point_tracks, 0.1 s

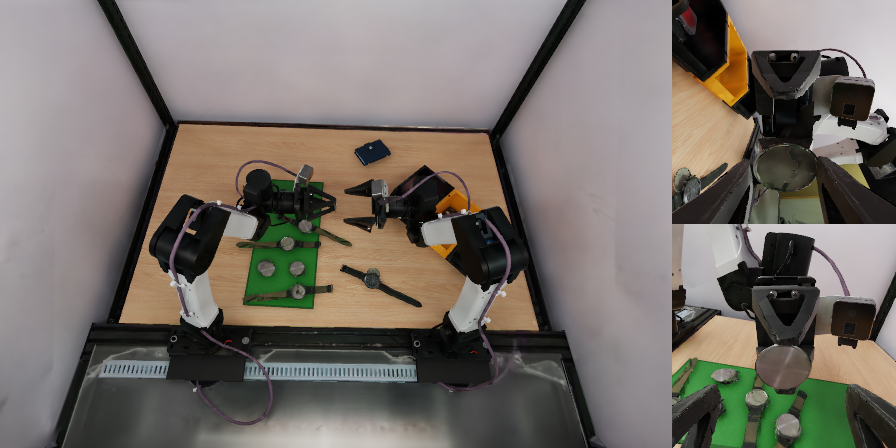R 32 -45 927, -100 -3 -2, 2 -95 33, 75. L -13 -50 927, 100 3 4, 4 -34 -94, 39. Camera 972, 3 -50 -87
0: (396.4, 207.3, 0.929)
1: (348.7, 223.8, 0.912)
2: (349.1, 188.8, 0.943)
10: (283.1, 202.6, 0.923)
11: (331.3, 199.4, 0.900)
12: (330.6, 208.4, 0.955)

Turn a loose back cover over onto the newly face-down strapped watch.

0: (395.5, 207.3, 0.928)
1: (347.7, 223.8, 0.911)
2: (348.3, 188.2, 0.942)
10: (283.1, 202.6, 0.923)
11: (331.3, 200.0, 0.903)
12: (330.6, 208.0, 0.952)
